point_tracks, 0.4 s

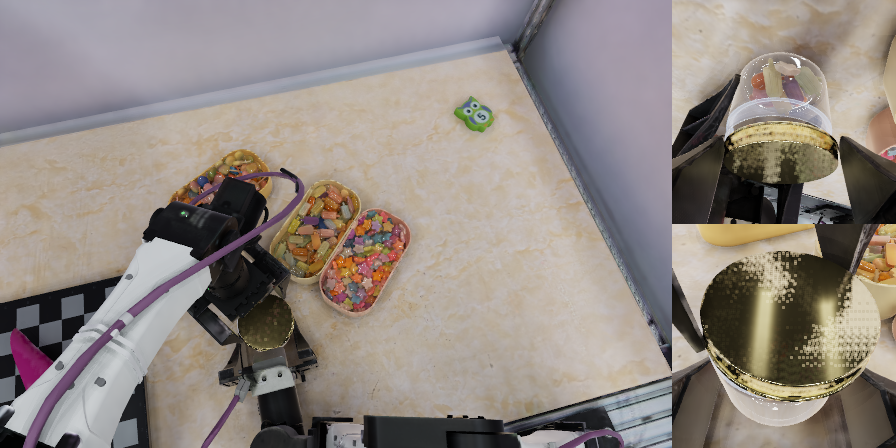R -111 174 696, -25 -88 40, 97 -24 9, 82. L -122 135 659, -2 42 91, 66 -67 33, 84. Camera 740, 1 -37 -93
0: (282.5, 409.8, 0.648)
1: (236.5, 339.8, 0.692)
2: (298.2, 323.6, 0.701)
10: (242.5, 290.1, 0.551)
11: (280.1, 287.7, 0.677)
12: (230.8, 338.1, 0.642)

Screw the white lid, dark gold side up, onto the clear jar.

0: (283.4, 409.5, 0.650)
1: (241.5, 338.8, 0.695)
2: (294.7, 324.6, 0.702)
10: (235.1, 298.2, 0.557)
11: (263.1, 292.2, 0.683)
12: (238.3, 346.6, 0.648)
